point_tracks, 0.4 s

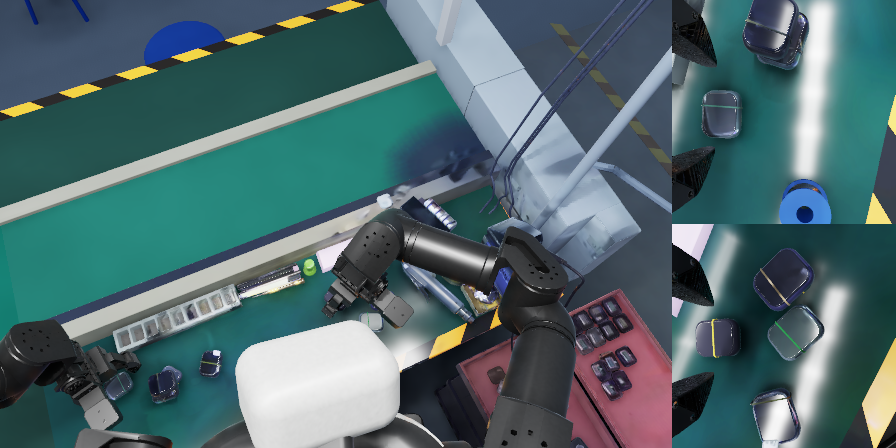R 13 166 1225, -13 33 93, -64 69 -33, 66. L -464 337 1144, 1 42 91, -80 55 -25, 78. Camera 1227, 0 -42 -91
0: (349.7, 285.4, 1.112)
1: (353.5, 283.4, 1.239)
2: (329.3, 311.6, 1.210)
10: (93.3, 373.2, 1.036)
11: (95.7, 397.5, 1.132)
12: (137.3, 368.9, 1.156)

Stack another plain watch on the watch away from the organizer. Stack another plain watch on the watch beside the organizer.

0: (375.2, 277.5, 1.087)
1: (389.1, 286.5, 1.207)
2: (347.9, 300.0, 1.190)
10: (112.2, 366.9, 0.974)
11: (111.0, 388.0, 1.074)
12: (158.3, 367.2, 1.091)
